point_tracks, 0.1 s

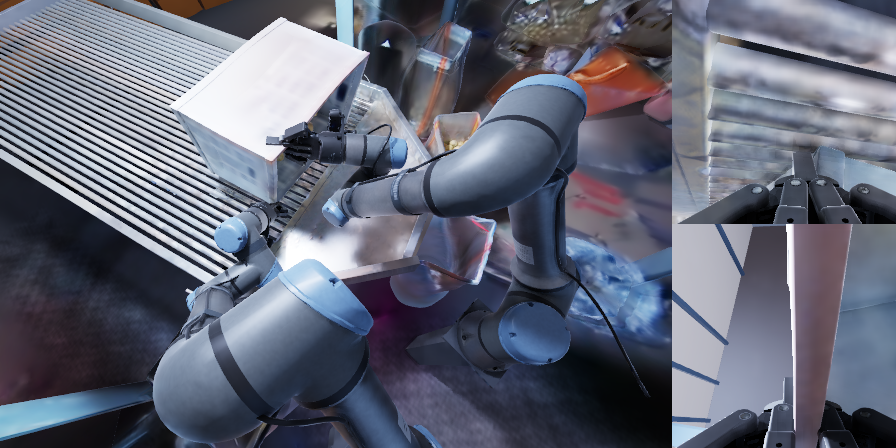R -151 -190 632, -99 -6 -11, -12 42 90, 8. L -199 -64 913, 15 -30 94, -98 -17 10, 0. Camera 800, 0 -46 -89
0: (322.6, 147.5, 0.645)
1: (271.0, 138.7, 0.619)
2: (272.1, 147.0, 0.644)
10: (262.9, 214.6, 0.800)
11: (274.5, 204.6, 0.914)
12: (280.1, 205.6, 0.912)

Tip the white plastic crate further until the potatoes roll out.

0: (328.6, 154.0, 0.649)
1: (277.8, 145.8, 0.623)
2: (278.1, 151.3, 0.641)
10: (263.0, 214.3, 0.797)
11: (274.3, 204.2, 0.911)
12: (280.1, 205.2, 0.909)
